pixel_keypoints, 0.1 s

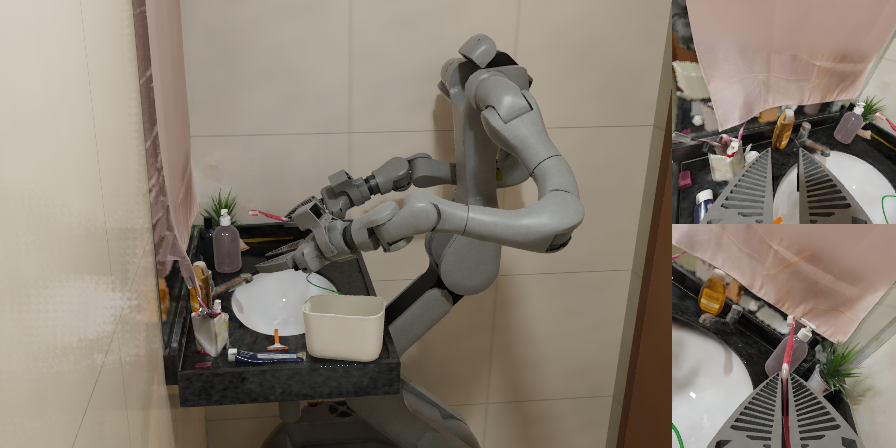R -134 -8 2060, -92 39 -2, -33 -75 57, 5. L -153 85 1648, -77 24 60, 42 -51 75, 32. Camera 836, 0 -94 -34

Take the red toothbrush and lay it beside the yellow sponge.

R492467506454498508452491506 L472543495438553496425573492
